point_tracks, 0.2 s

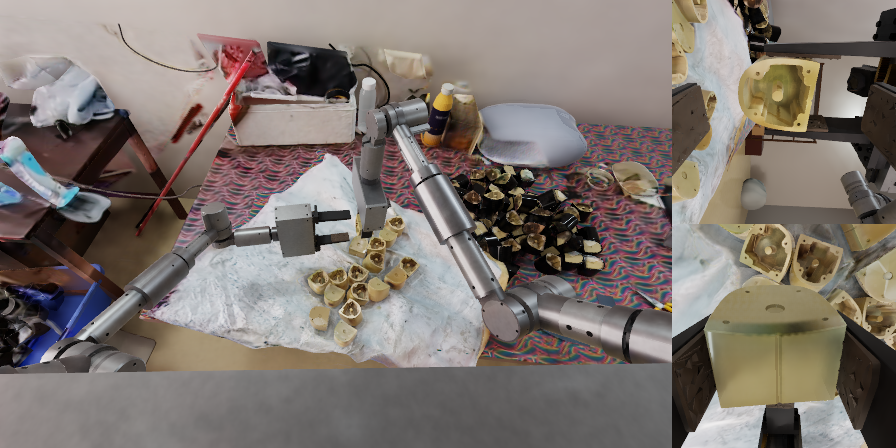R 70 3 794, 0 60 80, 14 80 -59, 46. L 21 6 791, 99 -11 9, 1 -63 -78, 78. Base. Camera 798, 0 -59 -81
0: (368.1, 192.6, 0.698)
1: (361.9, 214.8, 0.814)
2: (367.0, 236.1, 0.775)
10: (295.8, 231.8, 0.779)
11: (345.0, 213.6, 0.753)
12: (344.0, 238.4, 0.829)
base: (0.000, 0.000, 0.000)

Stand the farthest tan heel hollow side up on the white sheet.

0: (367.2, 192.5, 0.697)
1: (362.7, 221.7, 0.799)
2: (364.3, 228.6, 0.787)
10: (295.9, 231.9, 0.779)
11: (345.0, 213.6, 0.753)
12: (344.0, 238.4, 0.829)
